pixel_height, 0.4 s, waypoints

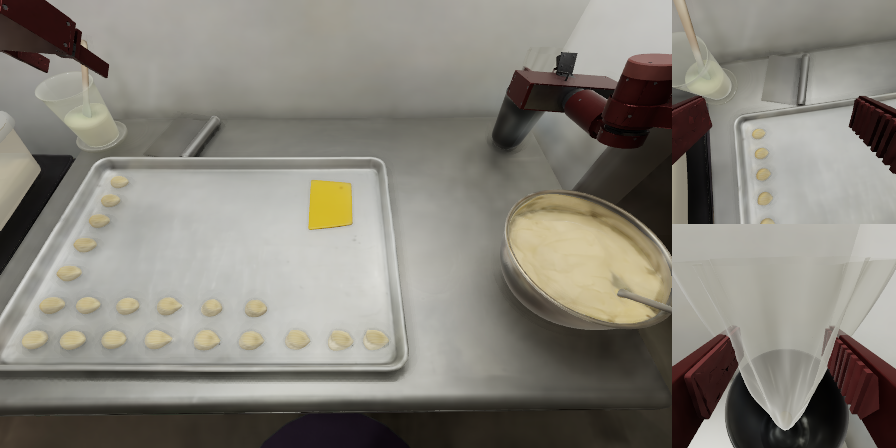R 419 357 628, 12 26 96, 99 0 -12, 52. L -409 262 485, 8 82 56, 99 0 -14, 92. Base. Head 0 54. Camera 534, 0 82 58, 100 0 0

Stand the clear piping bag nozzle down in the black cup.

R539076175498500500503 L070064272500500500494 B500500500 E500500
